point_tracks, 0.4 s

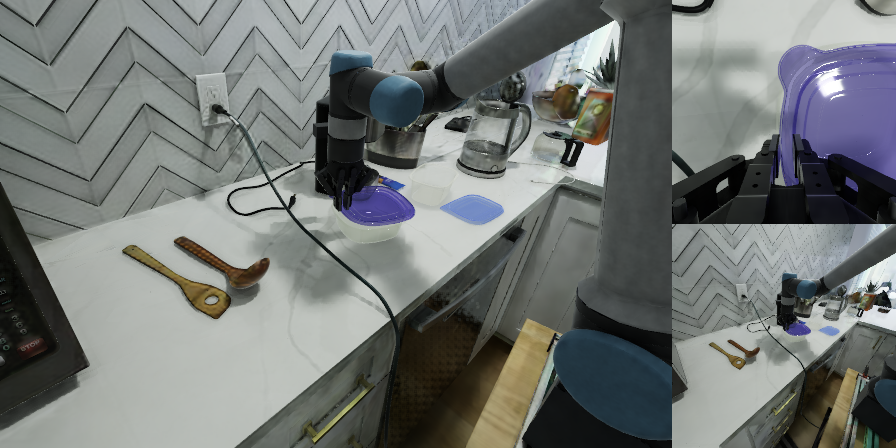R 14 -50 799, -4 84 54, 93 -16 33, 11. Camera 477, 5 -84 -54
0: (345.7, 150.5, 0.734)
1: (335.9, 202.7, 0.794)
2: (349.0, 200.7, 0.804)

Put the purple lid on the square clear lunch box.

0: (341.6, 151.9, 0.740)
1: (334.6, 203.1, 0.802)
2: (342.9, 201.8, 0.809)
